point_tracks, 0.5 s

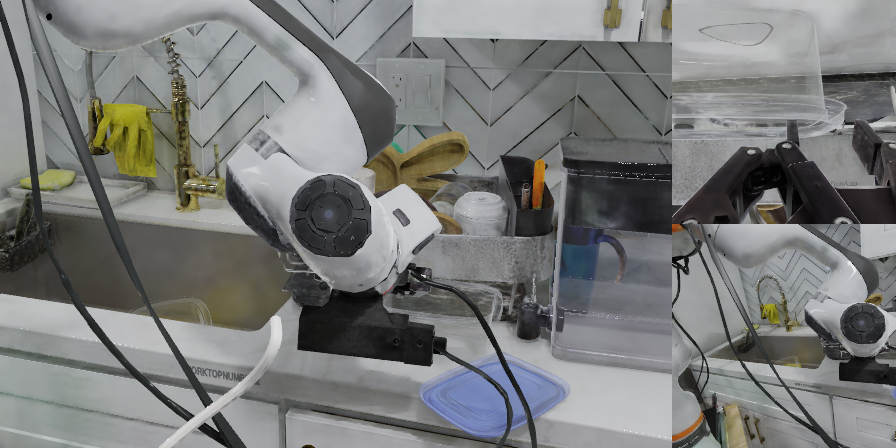R 58 81 920, 19 26 95, -97 -9 22, 44. Camera 442, 0 -95 -32
0: (368.1, 268.7, 0.806)
1: (406.5, 290.2, 0.913)
2: (357.2, 284.9, 0.927)

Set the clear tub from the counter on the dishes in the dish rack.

0: (369.4, 277.1, 0.821)
1: (408.1, 300.3, 0.926)
2: (359.6, 294.9, 0.941)
